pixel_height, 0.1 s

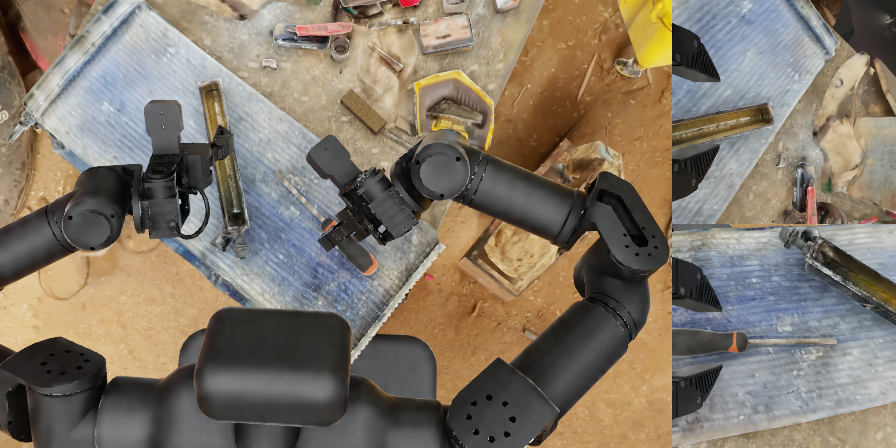R 6 1318 225, -27 96 -1, 71 20 68, 54. L -227 1268 371, 0 82 57, 100 0 0, 63. Camera 1429, 0 98 17, 100 0 0

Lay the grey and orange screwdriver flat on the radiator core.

R350220145502500500501 L199134161500500500501
